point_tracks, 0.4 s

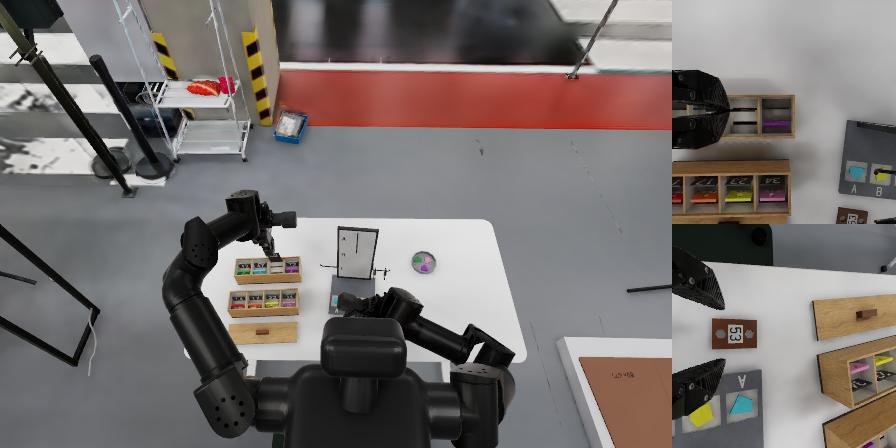R 27 355 1305, -49 44 75, 12 -82 56, 59. L -230 102 1344, 10 56 82, 3 82 -57, 2. Camera 1324, 0 -57 -82
0: (362.7, 317.6, 1.215)
1: (342.5, 337.5, 1.283)
2: (345.0, 315.4, 1.327)
10: (263.0, 234.3, 1.246)
11: (271.7, 255.1, 1.338)
12: (272.1, 249.7, 1.351)

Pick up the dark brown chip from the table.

0: (356.6, 320.7, 1.243)
1: (337.2, 339.5, 1.312)
2: (339.4, 319.3, 1.353)
10: (261.9, 235.3, 1.255)
11: (271.0, 255.6, 1.347)
12: (271.3, 250.8, 1.359)
